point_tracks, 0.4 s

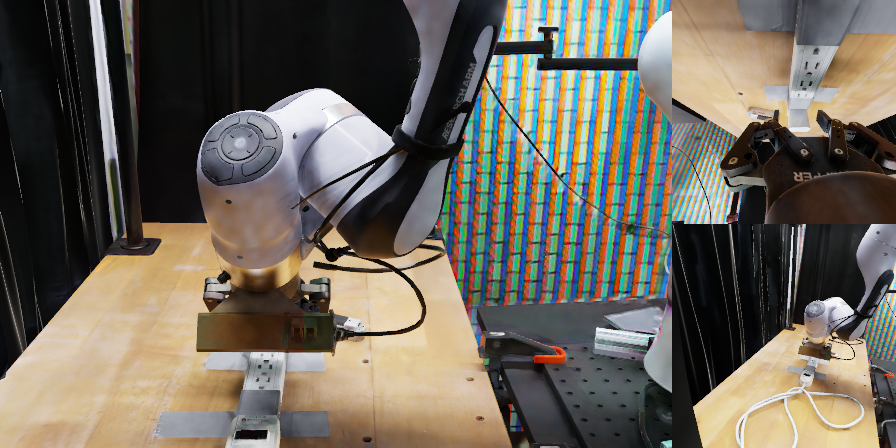R -76 124 861, 1 55 84, -100 0 1, 68. Camera 468, 0 -94 -34
0: (264.9, 278.1, 0.761)
1: (309.8, 325.4, 0.861)
2: (237.6, 325.5, 0.861)

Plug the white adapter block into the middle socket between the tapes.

0: (261.6, 274.9, 0.800)
1: (304.3, 319.3, 0.901)
2: (235.9, 319.5, 0.901)
